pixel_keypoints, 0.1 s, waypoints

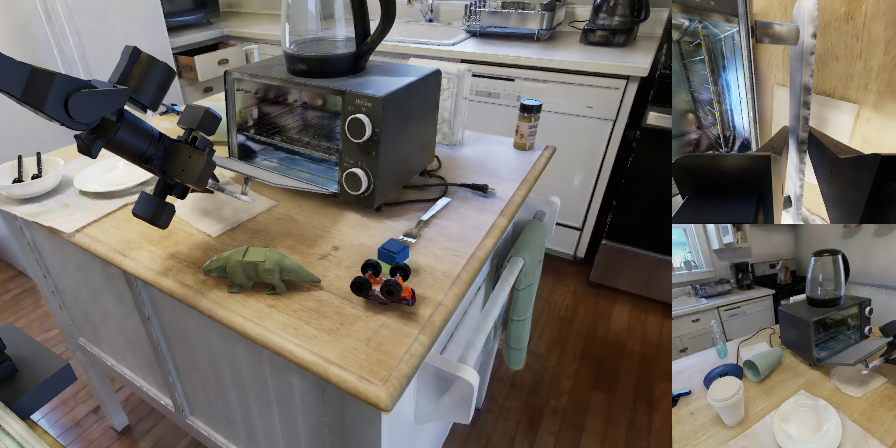R -201 -64 715, 43 31 84, -41 90 -13, 14. Camera 405, -4 -85 -53

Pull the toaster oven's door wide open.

R315405504378438504369467504
